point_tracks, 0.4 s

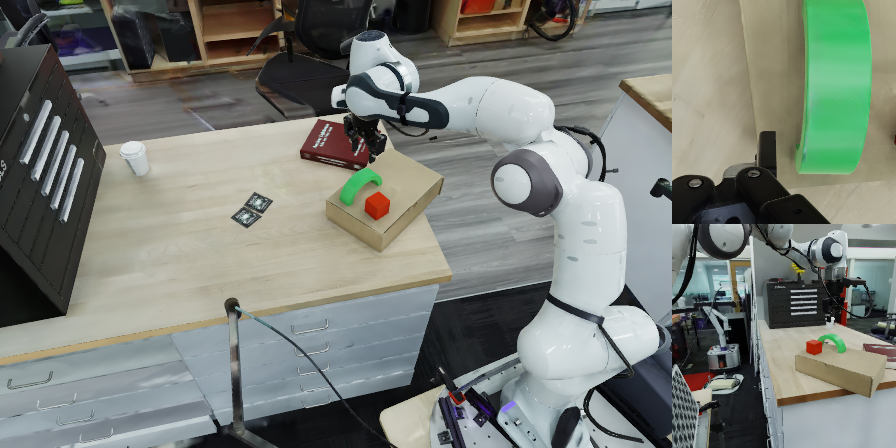R 77 -196 1277, 0 65 76, 68 56 -48, 64. Camera 1057, 0 -66 -75
0: (365.3, 118.8, 1.186)
1: (352.9, 147.0, 1.297)
2: (374.1, 161.4, 1.257)

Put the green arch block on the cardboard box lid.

0: (365.9, 117.4, 1.182)
1: (353.2, 146.3, 1.292)
2: (374.8, 160.5, 1.252)
